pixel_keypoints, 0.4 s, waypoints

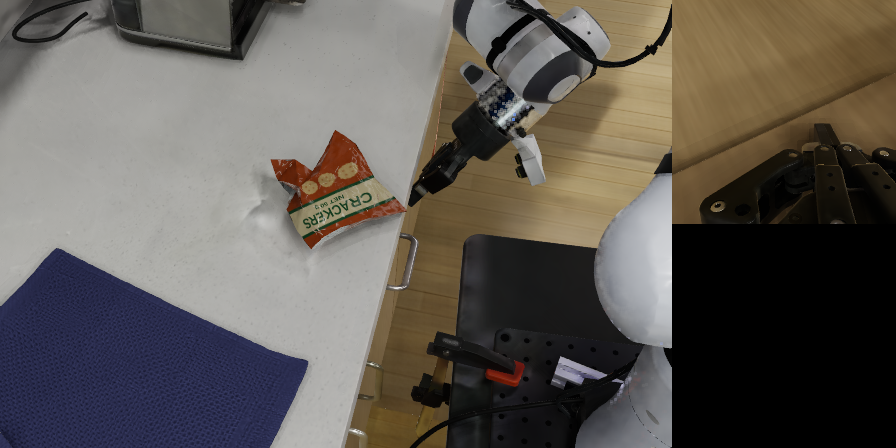R 113 -41 1242, -66 64 38, -16 37 -91, 0. Camera 968, 0 -63 -77

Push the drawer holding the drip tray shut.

R615369506557438518553459489
